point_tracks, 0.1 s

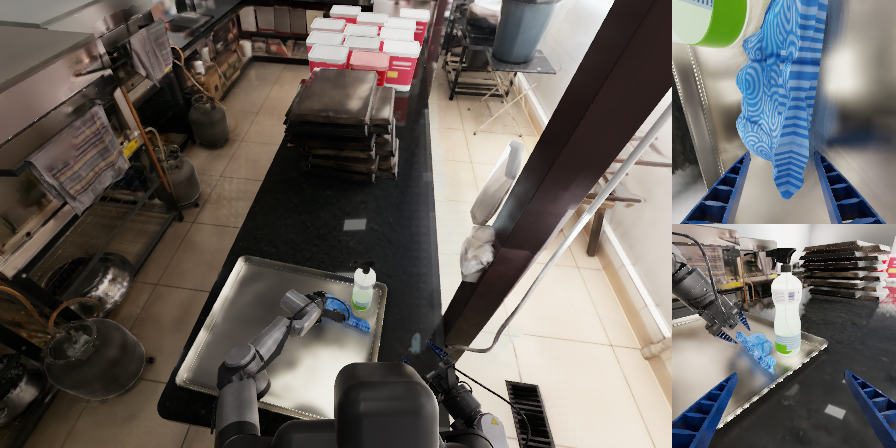R 266 419 1082, -51 -54 67, 86 -36 36, 100. L -55 333 1319, 23 22 95, -28 95 -16, 57. Camera 1240, 2 -67 -74
0: (443.7, 383.6, 1.002)
1: (402.7, 361.3, 1.060)
2: (430.9, 342.9, 1.104)
10: (313.2, 307.8, 1.206)
11: (319.3, 316.9, 1.313)
12: (324.9, 297.9, 1.325)

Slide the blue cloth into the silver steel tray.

0: (443.7, 383.6, 1.002)
1: (402.5, 361.5, 1.060)
2: (431.0, 342.9, 1.104)
10: (310.9, 306.2, 1.173)
11: (317.3, 315.7, 1.280)
12: (323.1, 296.0, 1.292)
